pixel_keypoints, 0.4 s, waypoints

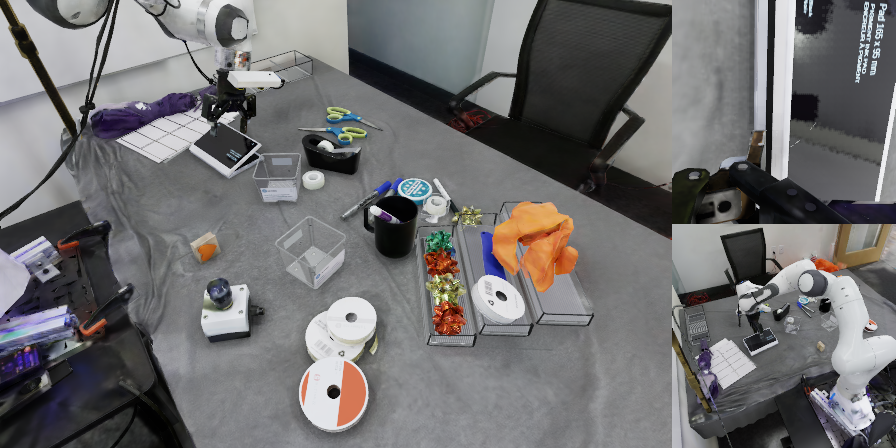R -288 -241 1093, -17 87 46, -67 24 -70, 89. Camera 612, -5 -73 -68

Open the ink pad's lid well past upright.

R400307520411371516381376521
